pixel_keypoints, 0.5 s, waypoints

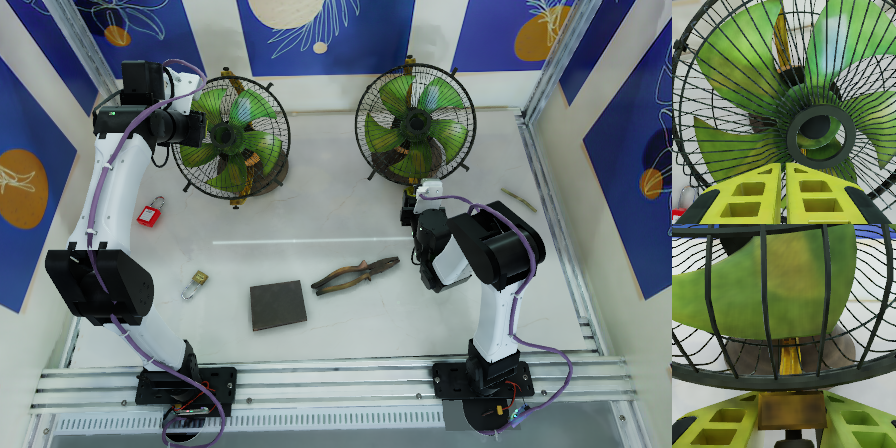R 197 -82 1050, -1 -79 62, 100 -2 0, 23. L -284 -199 898, 17 -20 96, 97 19 -13, 0. Camera 962, -2 -51 -86

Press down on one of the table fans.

R591509506570453512600453509
